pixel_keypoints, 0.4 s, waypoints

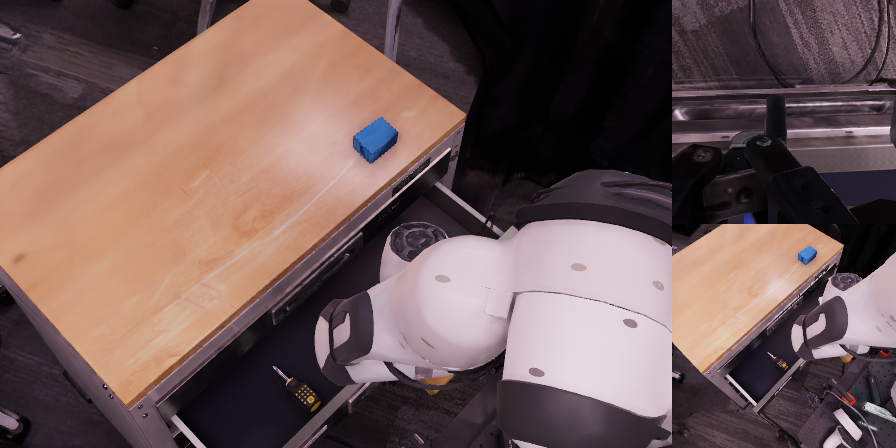R 100 213 1259, 0 56 83, -71 58 -39, 46. Camera 1088, 0 -53 -85

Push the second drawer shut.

R595659526602686526572730526
